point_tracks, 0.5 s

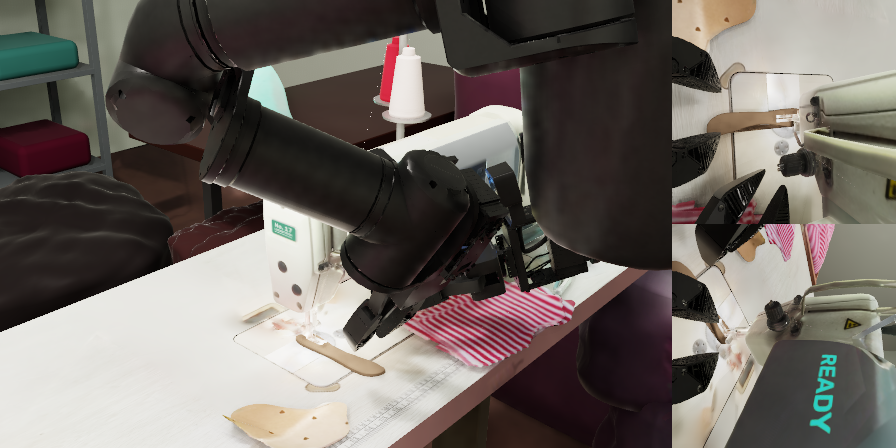R 59 96 1060, -95 28 9, -3 -40 92, 30. L 40 140 969, -35 64 68, 73 -27 62, 40. Camera 570, 0 -92 -39
0: (466.6, 270.7, 1.050)
1: (381.8, 304.7, 1.037)
2: (378.6, 286.9, 1.083)
10: (408.8, 279.8, 0.887)
11: (385.8, 329.2, 0.988)
12: (351.2, 346.7, 0.950)

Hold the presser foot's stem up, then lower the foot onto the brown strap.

0: (466.9, 270.3, 1.048)
1: (382.0, 304.3, 1.036)
2: (378.8, 286.5, 1.082)
10: (408.7, 280.2, 0.886)
11: (385.9, 330.0, 0.987)
12: (350.5, 347.7, 0.948)
